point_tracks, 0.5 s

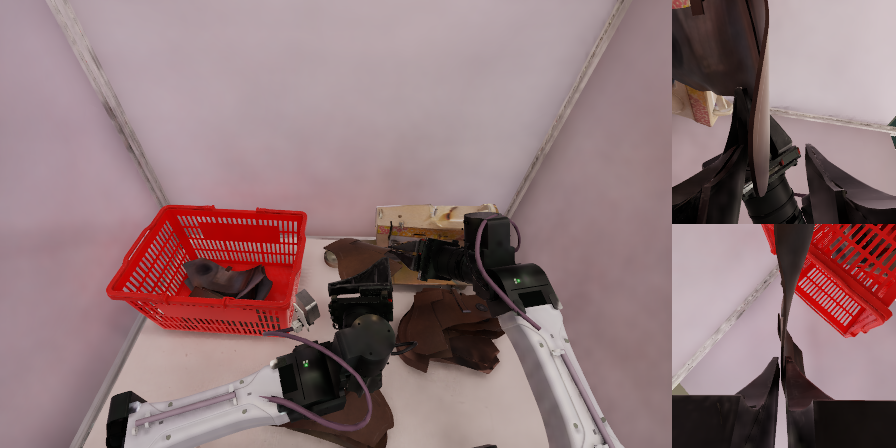R 123 55 644, -54 -9 84, -18 98 -1, 2. L 75 86 561, 2 -65 76, -15 -76 -64, 40. Camera 878, 0 -71 -71
0: (444.4, 261.8, 0.543)
1: (397.0, 245.4, 0.644)
2: (395.1, 255.9, 0.644)
10: (384.2, 333.4, 0.469)
11: (376.7, 260.8, 0.542)
12: (379.0, 282.9, 0.580)

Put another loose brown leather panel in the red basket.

0: (444.4, 261.8, 0.543)
1: (396.9, 245.8, 0.644)
2: (395.2, 255.4, 0.644)
10: (385.5, 334.3, 0.473)
11: (378.6, 264.6, 0.550)
12: (380.0, 283.1, 0.582)
